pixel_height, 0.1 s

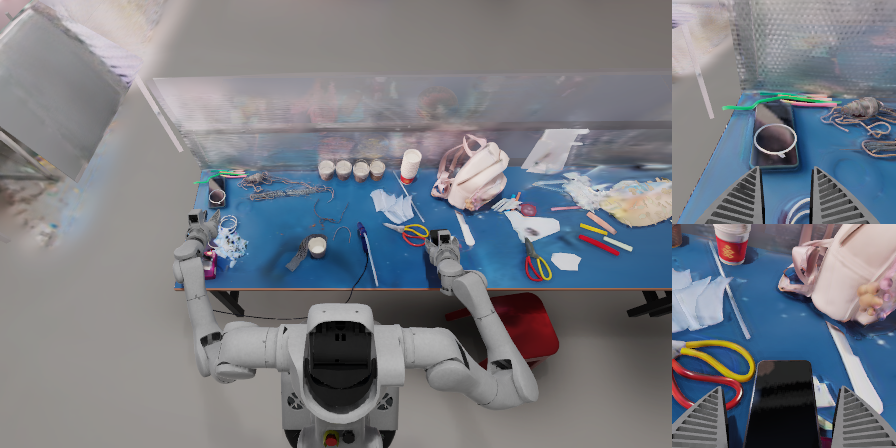R 394 1234 591, 18 69 70, 98 -22 -3, 95. L -522 1223 717, -8 55 83, 100 1 9, 42. Camera 1328, -1 88 48, 100 1 0

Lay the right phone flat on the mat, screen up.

R440242091500501498501 L212213105500500500501
